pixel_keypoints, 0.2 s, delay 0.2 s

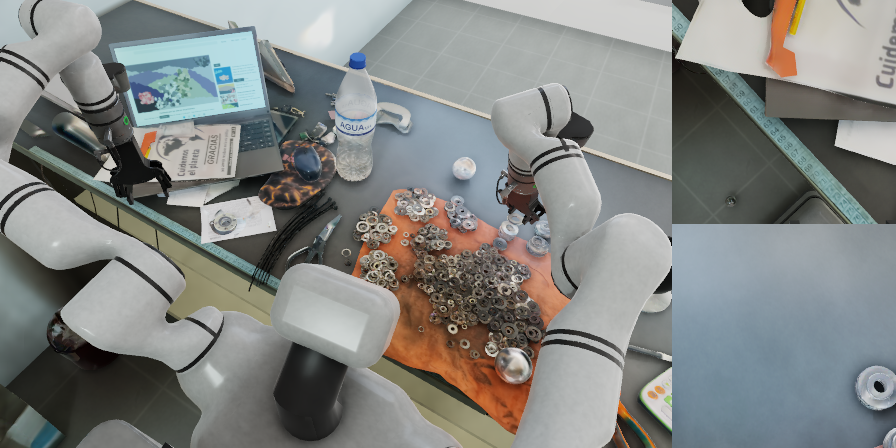R 356 -20 834, 30 38 87, 62 62 -48, 28. L -359 -58 820, 1 62 79, 96 -22 17, 62. Camera 711, -1 -61 -79

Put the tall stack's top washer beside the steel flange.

R683442498669473497688493502 L288383500337448501290461499
